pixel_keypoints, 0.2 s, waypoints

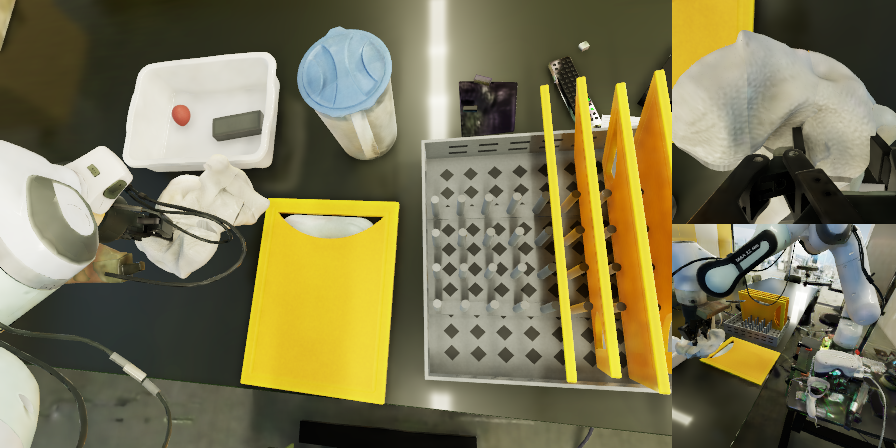R -311 20 761, 22 24 95, -97 5 22, 47. Camera 906, -24 -25 -94

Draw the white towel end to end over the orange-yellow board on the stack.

R324456478375490485361491474
